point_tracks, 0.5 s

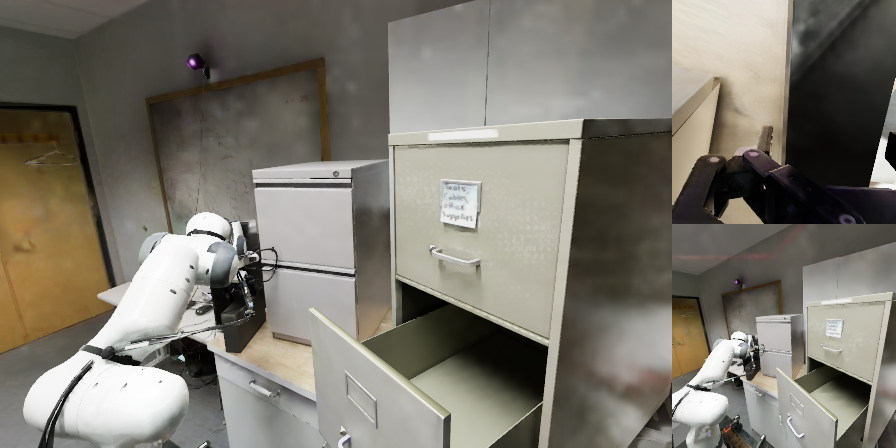R -378 318 1352, 6 95 31, -98 -1 21, 84. Camera 756, -5 -97 -23
0: (237.6, 276.3, 1.315)
1: (254.1, 303.8, 1.342)
2: (230.3, 302.4, 1.363)

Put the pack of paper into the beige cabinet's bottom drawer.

0: (238.8, 280.0, 1.327)
1: (256.2, 306.1, 1.360)
2: (232.6, 305.1, 1.381)
